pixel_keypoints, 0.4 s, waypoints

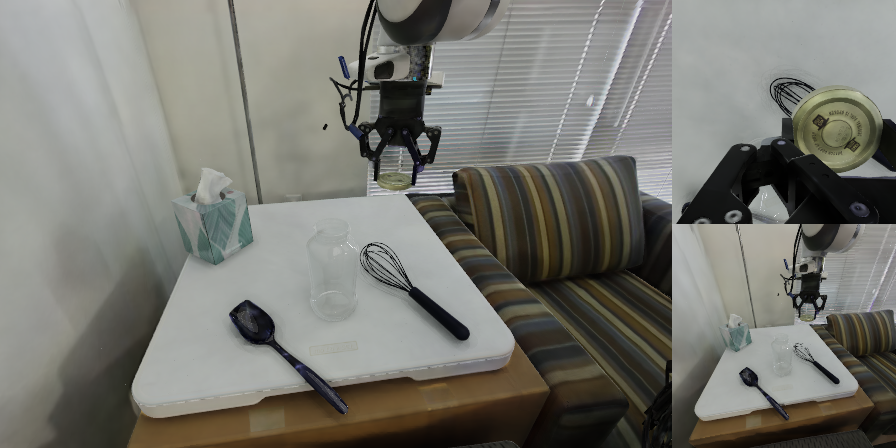R 110 -85 603, 1 87 50, 94 16 -30, 65. Camera 434, -2 -87 -50

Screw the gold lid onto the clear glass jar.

R510341320498453336524461343
